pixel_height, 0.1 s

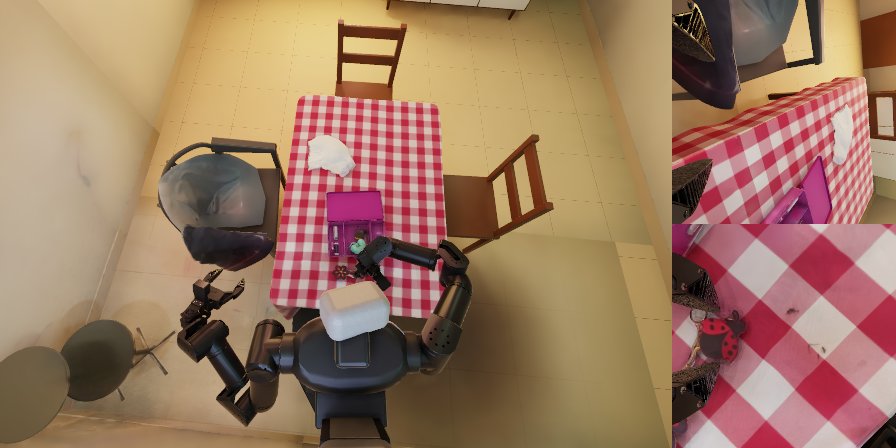R 141 1357 232, 0 100 -1, -80 -1 -61, 51. L -398 1164 196, 31 57 76, 93 -1 -37, 92. Camera 1368, 1 94 33, 100 -1 0

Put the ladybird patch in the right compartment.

R362272011500500500498
